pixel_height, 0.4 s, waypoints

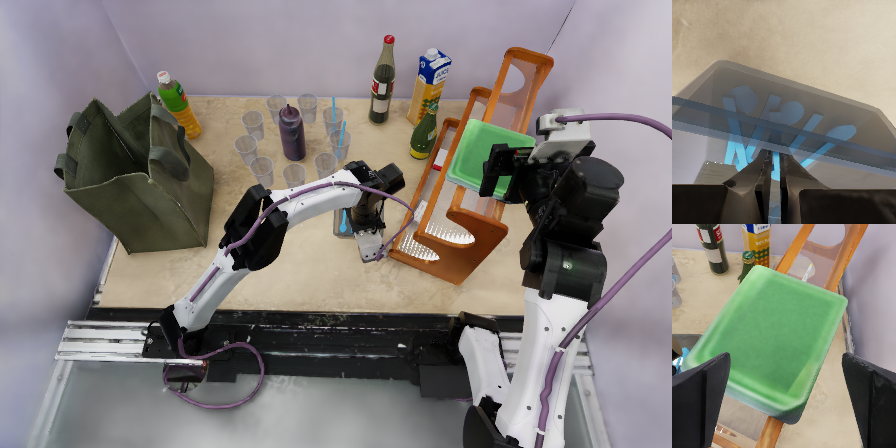R 311 522 391, 5 24 97, 100 -9 -3, 90. L 59 870 472, 5 100 6, -96 6 -28, 5. Camera 890, 0 89 46, 100 0 0

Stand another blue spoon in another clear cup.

R516163369500500500500 L359206086507500489495
